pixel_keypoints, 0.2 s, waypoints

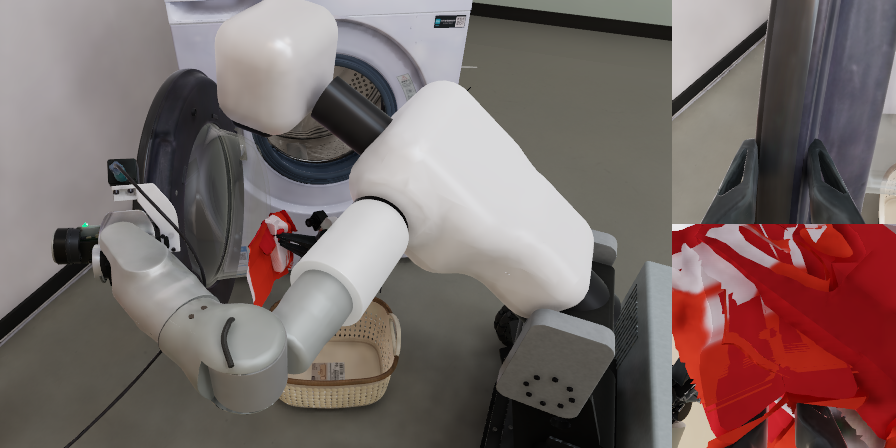R -108 23 902, -89 -31 -32, -45 61 65, 10. L -264 -13 658, -26 -35 90, 96 -9 25, 18. Camera 1028, 0 -76 -65

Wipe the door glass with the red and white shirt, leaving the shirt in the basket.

R501521541447492542443501536 L294536500317483499292487501
